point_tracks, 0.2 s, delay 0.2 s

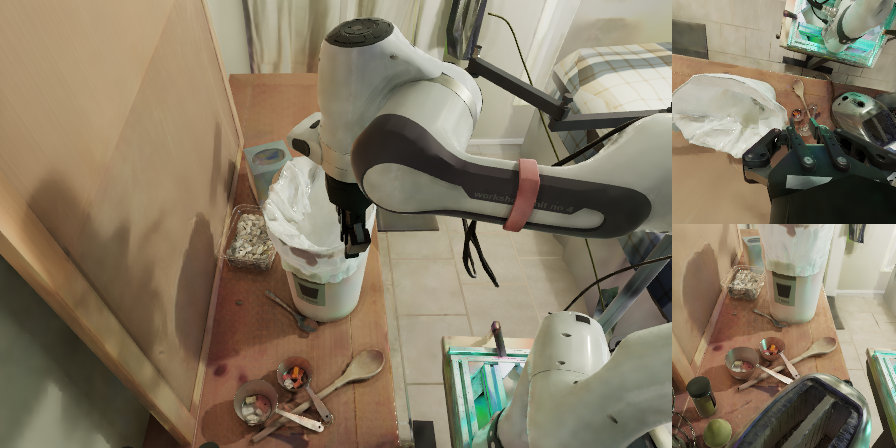R 21 29 738, 0 65 76, 18 75 -64, 31. Camera 941, 0 -67 -74
0: (351.7, 188.5, 0.647)
1: (346.6, 230.3, 0.754)
2: (353.1, 255.7, 0.722)

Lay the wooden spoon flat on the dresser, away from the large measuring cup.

0: (360.4, 235.7, 0.658)
1: (351.3, 269.5, 0.766)
2: (360.2, 295.8, 0.735)
